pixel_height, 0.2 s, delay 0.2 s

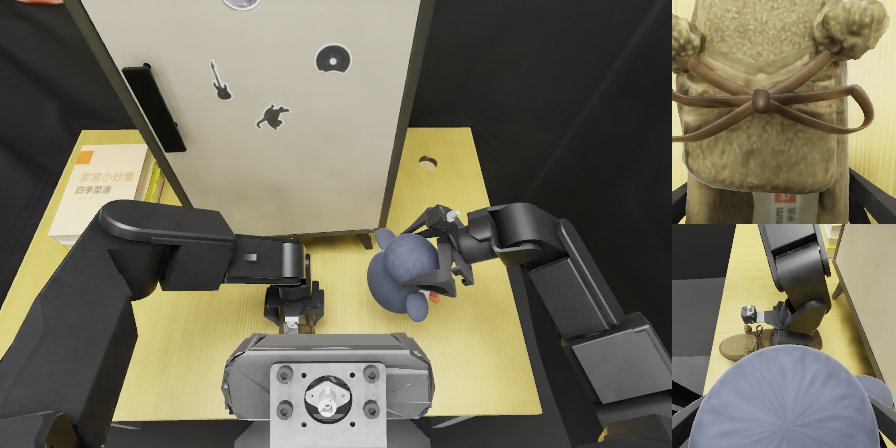R 117 564 278, -83 56 2, 3 1 100, 81. L -81 840 268, 1 94 -34, -100 0 -2, 75. Camera 886, 1 85 52, 100 -1 0

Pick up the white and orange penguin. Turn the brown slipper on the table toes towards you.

R408259324501500500460 L297321045500500500466
